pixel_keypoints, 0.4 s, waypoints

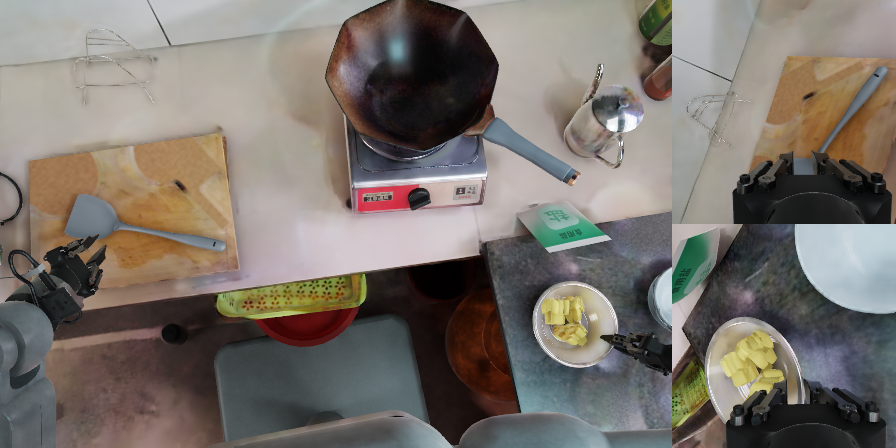R 521 223 1126, -45 -6 89, 72 56 41, 21. L -407 33 1011, 5 -43 90, 45 82 36, 22. Camera 1194, 0 -25 -97

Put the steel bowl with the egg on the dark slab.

R849705464781671466794688469 L232582500273545501256512499
